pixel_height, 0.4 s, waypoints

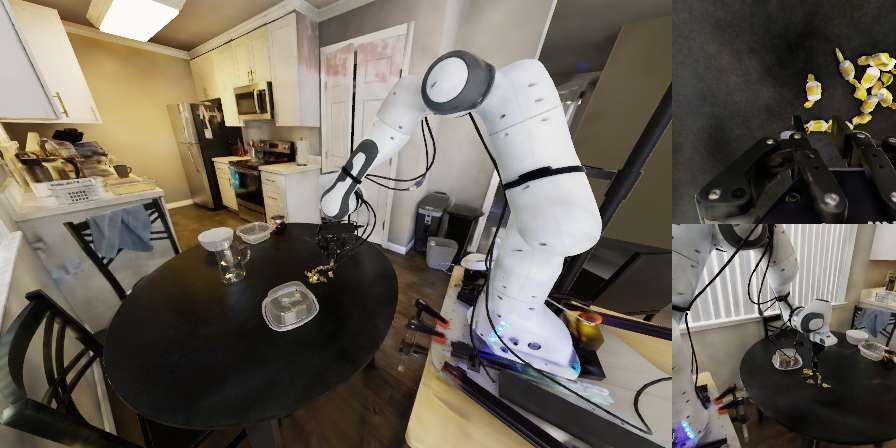R -14 481 744, 1 100 1, -99 2 -15, 30. Camera 573, 0 41 91, 100 -1 0

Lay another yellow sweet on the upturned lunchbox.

R330256086499499502499
